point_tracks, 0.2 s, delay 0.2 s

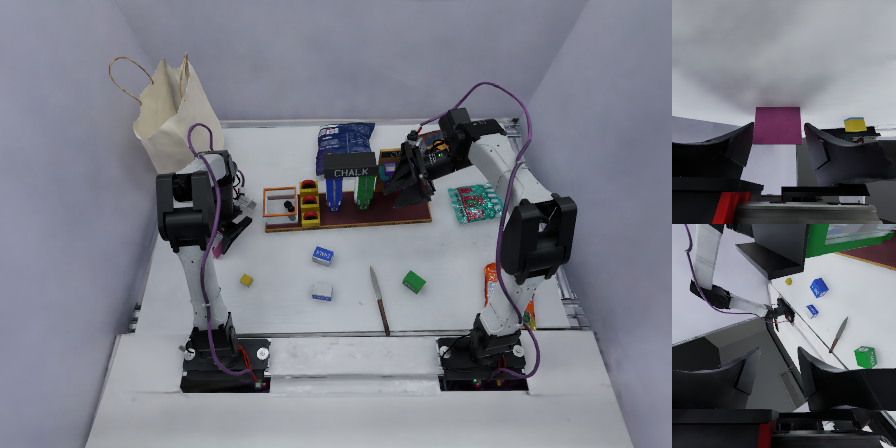R 130 -65 847, -88 32 36, 47 42 78, 59. L -341 51 1042, -18 75 64, 87 42 -25, 76. Camera 954, 0 -49 -87
0: (444.9, 176.0, 0.804)
1: (386.7, 186.5, 0.817)
2: (398.8, 203.3, 0.878)
10: (212.6, 209.0, 0.966)
11: (227.7, 249.8, 1.030)
12: (200.5, 235.0, 1.054)

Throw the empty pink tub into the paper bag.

0: (444.8, 176.1, 0.804)
1: (386.7, 186.6, 0.817)
2: (398.8, 203.2, 0.878)
10: (211.8, 206.1, 0.954)
11: (227.3, 247.8, 1.018)
12: (199.3, 232.6, 1.042)
